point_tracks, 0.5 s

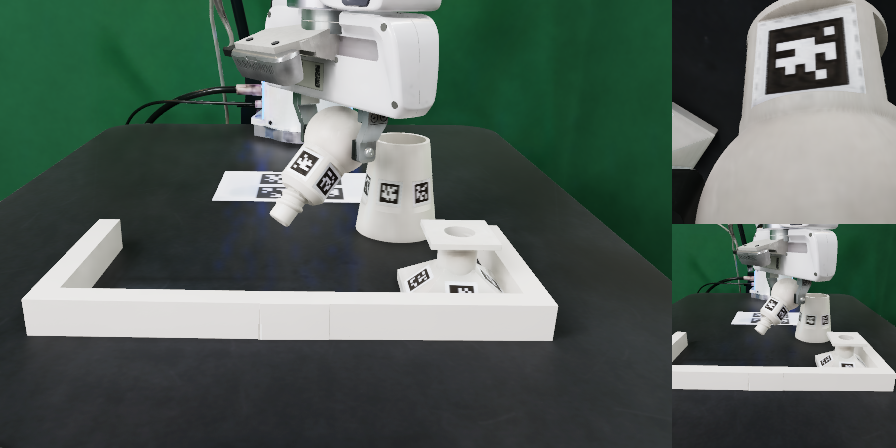R 0 -75 572, -3 94 35, -59 -30 75, 60. Camera 249, 3 -94 -35
0: (341.2, -5.6, 0.531)
1: (364.8, 147.9, 0.543)
2: (311.0, 130.0, 0.602)

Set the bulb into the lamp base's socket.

0: (365.8, -36.3, 0.459)
1: (419.4, 116.8, 0.513)
2: (385.2, 108.7, 0.541)
